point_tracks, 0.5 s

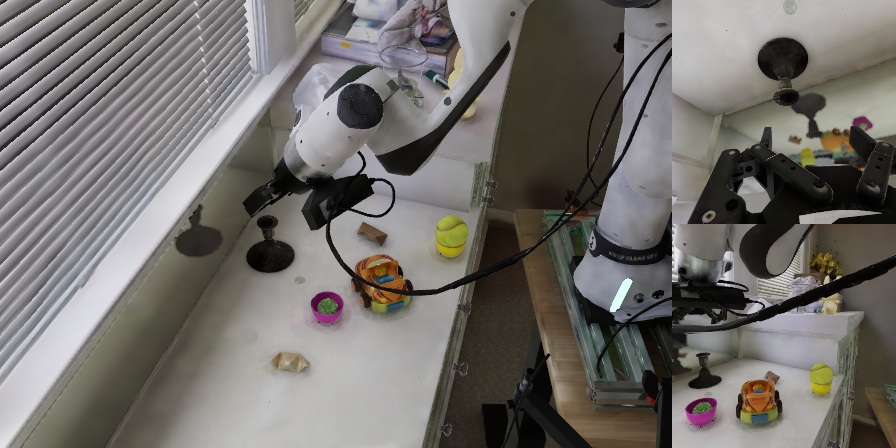R -120 -40 1276, -45 36 82, -68 45 -58, 87. Camera 959, 0 -77 -64
0: (296.0, 173.5, 1.178)
1: (290.1, 188.9, 1.307)
2: (246.0, 214.9, 1.245)

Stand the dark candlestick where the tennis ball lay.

0: (313.8, 159.8, 1.158)
1: (307.9, 176.2, 1.287)
2: (263.7, 203.6, 1.227)
